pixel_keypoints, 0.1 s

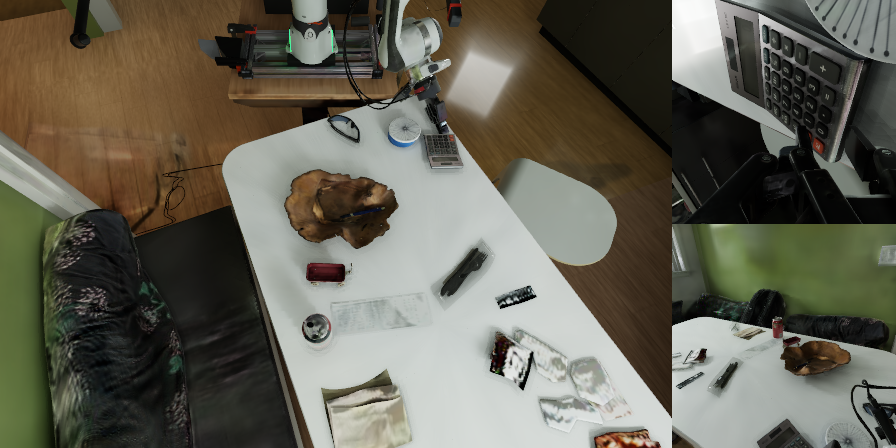R 350 -307 1108, 43 88 21, 0 -23 97, 34. Camera 878, 0 -45 -89

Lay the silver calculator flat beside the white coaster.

R594308498609361504605361495
